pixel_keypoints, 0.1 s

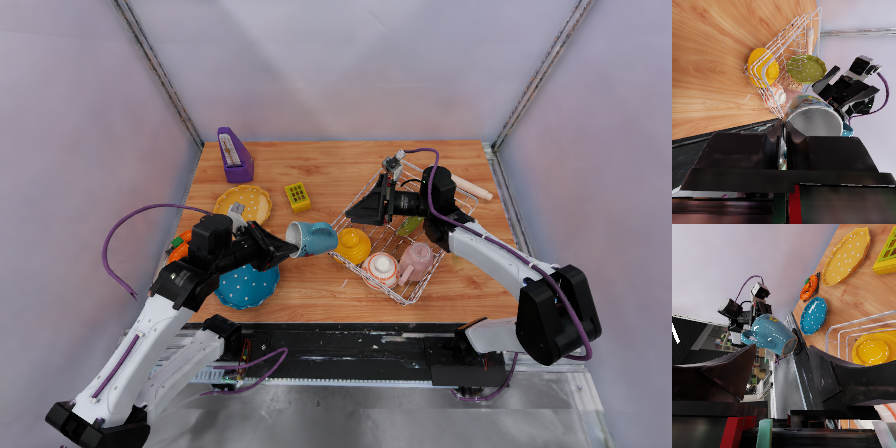R 43 -23 702, -98 -9 19, 18 11 98, 86. L -106 56 696, 63 -26 74, 46 -64 -61, 6. Camera 855, -2 -51 -86

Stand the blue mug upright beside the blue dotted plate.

R566493510510495533522496532 L415567499453548529448553518
